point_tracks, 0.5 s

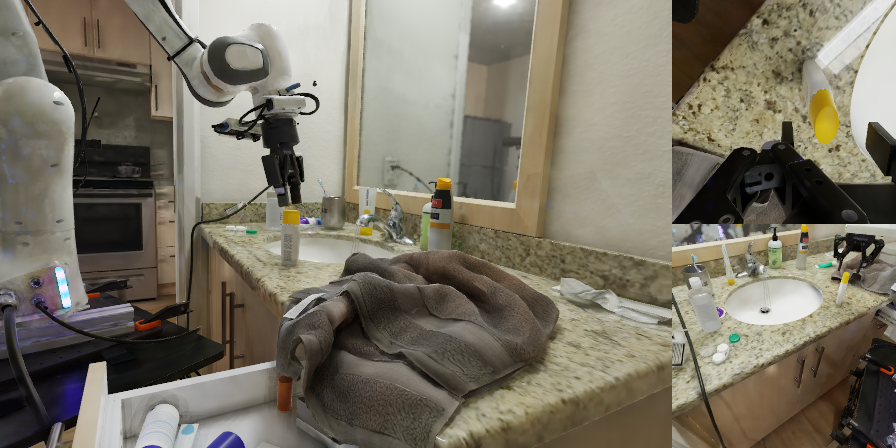R -96 -47 804, 14 99 10, 32 -14 94, 57. Camera 205, 4 -99 -14
0: (281.4, 143.3, 0.793)
1: (281.6, 202.8, 0.768)
2: (297.7, 199.8, 0.841)

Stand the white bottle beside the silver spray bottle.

0: (283.0, 168.1, 0.800)
1: (282.6, 227.7, 0.774)
2: (298.3, 223.2, 0.847)
